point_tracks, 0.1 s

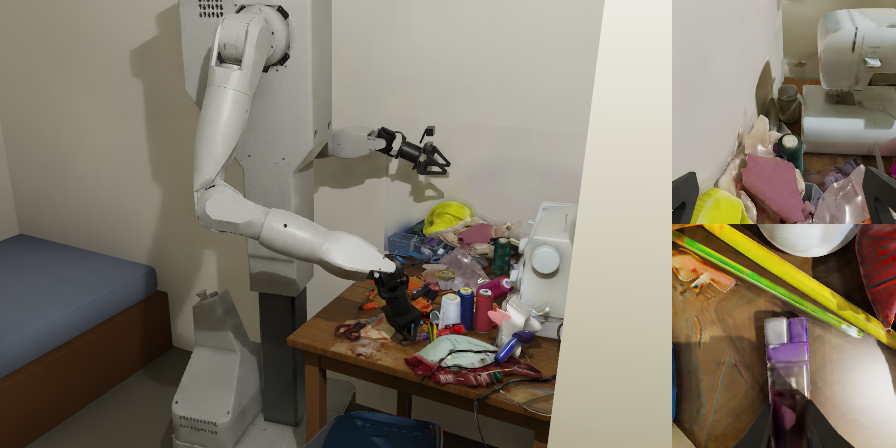R 191 290 1756, 32 83 46, 43 31 -85, 18. L 342 -177 2132, 90 42 -12, -28 35 -89, 90. Base. Camera 894, 0 -94 -34
0: (397.0, 300.4, 1.700)
1: (406.1, 333.3, 1.772)
2: (413.8, 339.9, 1.740)
10: (410.1, 152.1, 2.147)
11: (442.6, 172.5, 2.083)
12: (447.4, 162.8, 2.181)
base: (0.000, 0.000, 0.000)

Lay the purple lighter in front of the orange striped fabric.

0: (397.0, 300.4, 1.700)
1: (407.9, 334.8, 1.764)
2: (411.9, 338.3, 1.747)
10: (410.0, 152.1, 2.147)
11: (442.6, 172.5, 2.083)
12: (447.4, 162.8, 2.181)
